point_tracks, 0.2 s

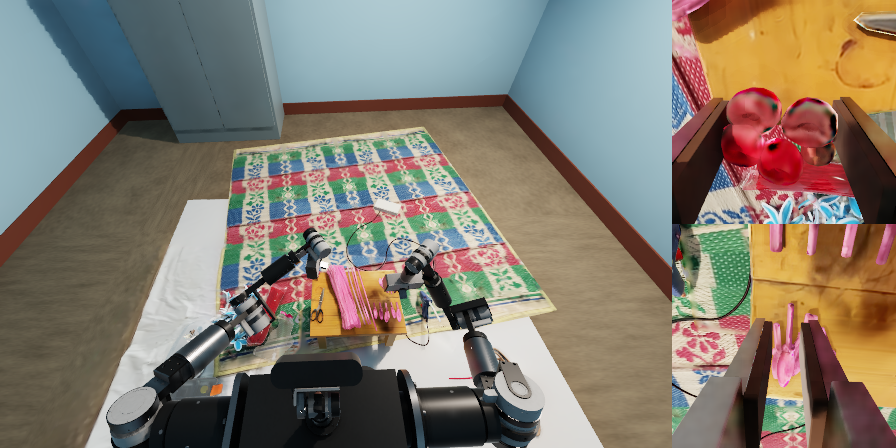R 255 278 1171, 1 48 88, -100 9 -4, 11. L -88 230 1279, 3 65 76, -11 75 -65, 39. Camera 1432, -3 -65 -76
0: (402.8, 281.7, 1.066)
1: (400.8, 290.0, 1.172)
2: (393.4, 290.7, 1.171)
10: (314.4, 259.7, 1.188)
11: (315.7, 280.1, 1.260)
12: (317.8, 268.8, 1.298)

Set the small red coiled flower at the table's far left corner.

0: (402.8, 281.8, 1.066)
1: (400.7, 290.0, 1.172)
2: (393.4, 290.7, 1.170)
10: (316.7, 262.5, 1.207)
11: (318.1, 281.0, 1.283)
12: (319.6, 272.6, 1.312)
